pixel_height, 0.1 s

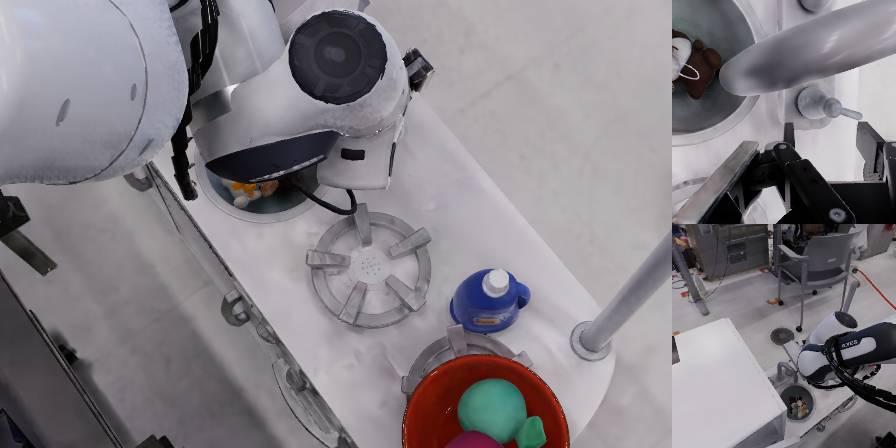R 47 906 467, 13 93 34, 76 -32 57, 51. Camera 983, 0 94 35, 100 0 0

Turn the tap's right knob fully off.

R376123070498500501501
